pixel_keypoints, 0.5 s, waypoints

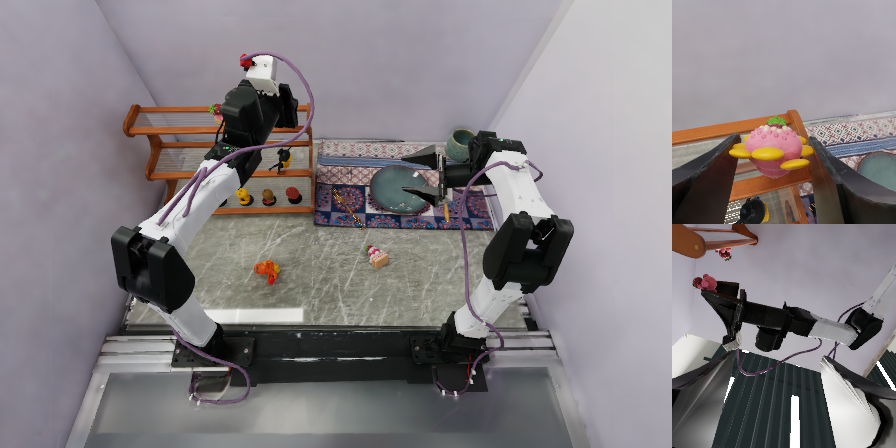R 177 -118 728, -94 5 34, -3 97 -23, 76. L -128 -302 728, 24 -84 49, 97 18 -18, 59. Camera 859, 2 -52 -86

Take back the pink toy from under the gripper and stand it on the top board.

R626419500572403500573454501 L427360550452316556438313543
